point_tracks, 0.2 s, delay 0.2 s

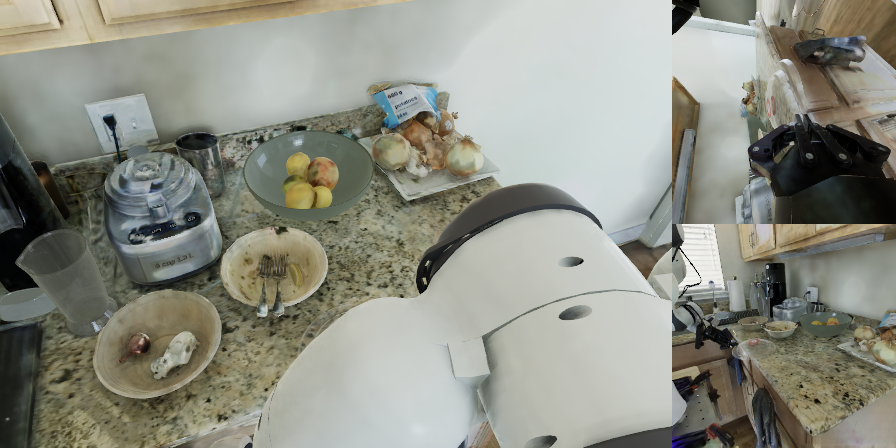R -13 293 750, 46 -31 83, -17 89 42, 10. Camera 741, 0 -72 -69
0: (287.0, 461.8, 0.650)
1: (329.3, 400.2, 0.743)
2: (326.3, 413.6, 0.756)

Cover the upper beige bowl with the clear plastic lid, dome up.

0: (287.4, 459.4, 0.636)
1: (330.1, 398.2, 0.731)
2: (328.0, 407.3, 0.740)
